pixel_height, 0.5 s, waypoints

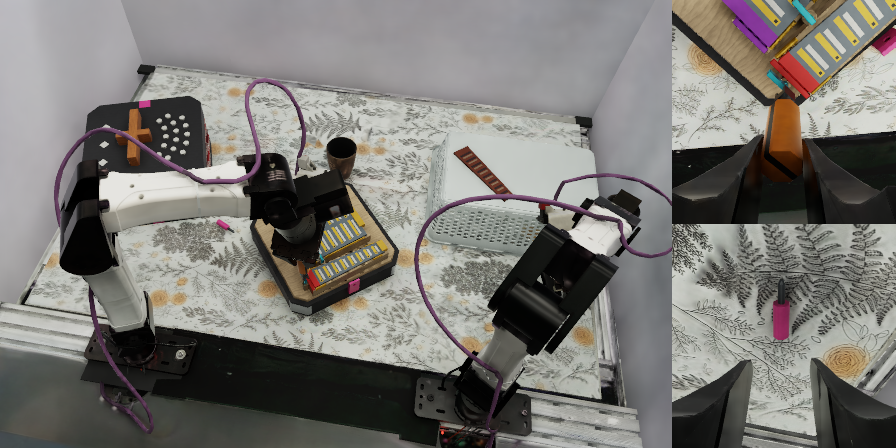R 419 918 479, -3 98 21, 99 0 15, 33. L -52 825 502, 12 93 36, 97 -3 -26, 20. Camera 988, 1 82 57, 100 -1 0

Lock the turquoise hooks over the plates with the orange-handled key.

R556296070500500500501 L302257165501502501480
